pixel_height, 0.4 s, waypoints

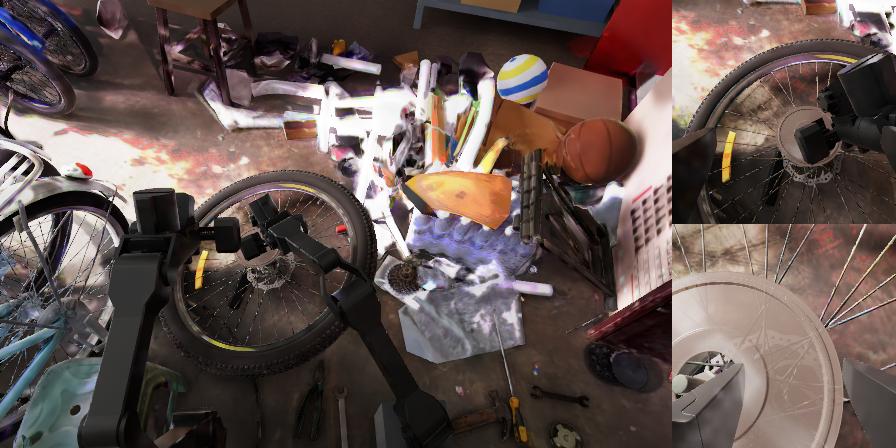R -177 930 592, -27 82 50, 87 0 49, 48. L -263 626 424, -3 64 77, 100 -1 4, 85. Camera 1107, 1 82 57, 100 -1 0

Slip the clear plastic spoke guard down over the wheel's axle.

R272239167499499500497 L199226480500500500500
